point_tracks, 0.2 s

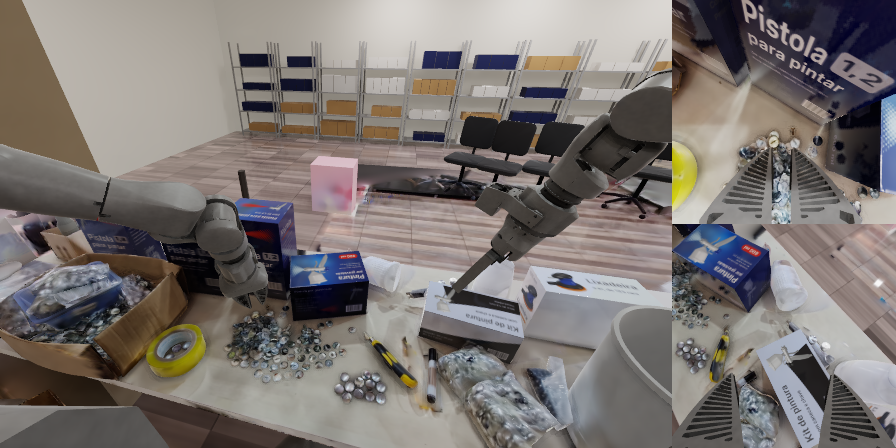R 312 115 620, -23 67 70, 76 -32 56, 119. L -217 208 728, -4 63 77, 94 -24 24, 24. Base. Camera 635, 1 -86 -51
0: (507.6, 241.5, 0.536)
1: (456.5, 288.3, 0.581)
2: (486.0, 262.3, 0.659)
10: (245.3, 280.4, 0.635)
11: (263.4, 299.0, 0.733)
12: (247.0, 304.0, 0.723)
base: (0.000, 0.000, 0.000)

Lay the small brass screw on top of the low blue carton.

0: (507.5, 241.6, 0.536)
1: (456.5, 288.4, 0.582)
2: (486.0, 262.3, 0.659)
10: (250.4, 279.3, 0.653)
11: (267.1, 296.8, 0.753)
12: (251.1, 301.9, 0.742)
base: (0.000, 0.000, -0.001)
